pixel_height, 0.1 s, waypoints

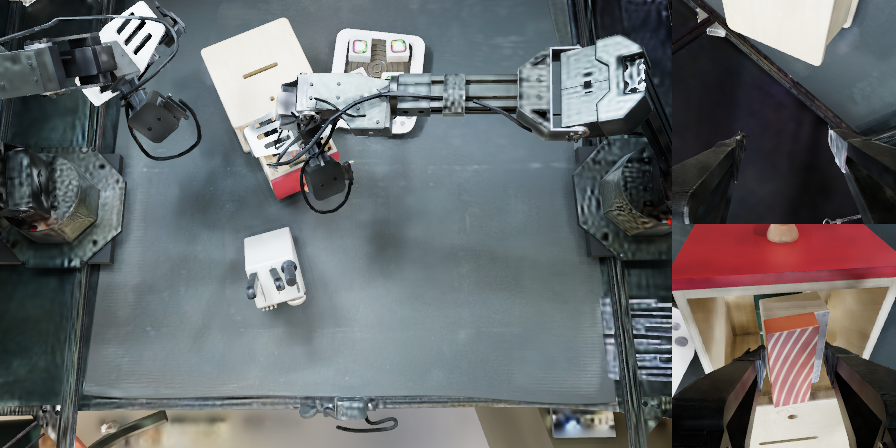R -82 863 368, -20 97 16, -89 -11 -43, 36. L -237 716 444, 31 76 58, -73 58 -37, 52. Camera 964, -1 97 25, 100 1 0

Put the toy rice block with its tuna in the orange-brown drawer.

R290140092500501499495 L165041249500500499500
